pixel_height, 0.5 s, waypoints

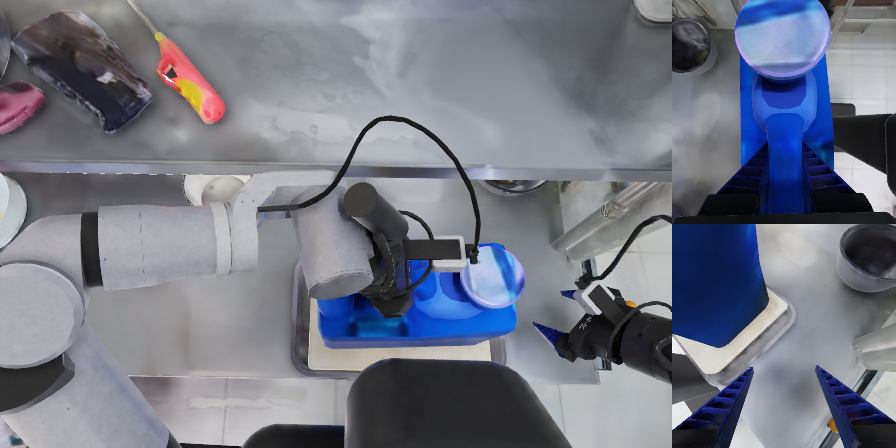R 392 845 155, -45 76 47, 72 0 69, 82. L 112 697 166, 48 88 1, 3 0 -100, 36. Camera 957, 0 94 35, 100 0 0

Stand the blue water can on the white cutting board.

R552309112500500500499 L407285256500501501534
